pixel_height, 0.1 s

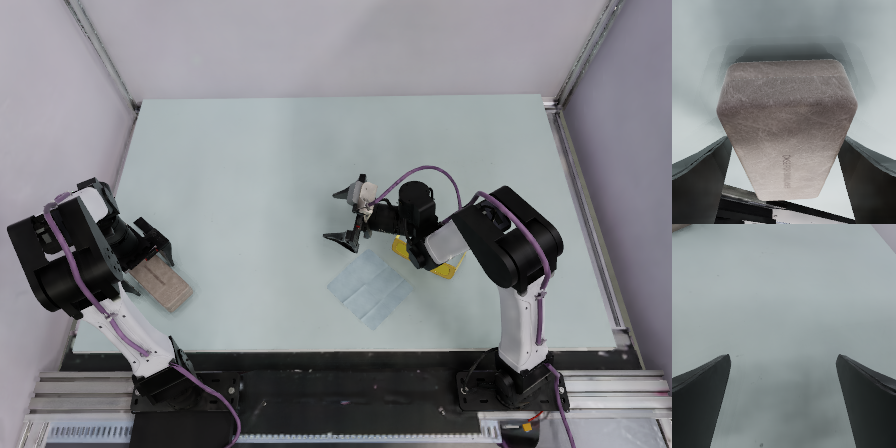R -26 852 522, -96 10 26, 23 -25 94, 87. L -424 930 425, 2 100 -1, 65 0 76, 87. Camera 950, -2 86 51, 100 2 0

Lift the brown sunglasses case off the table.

L152275018500500500500
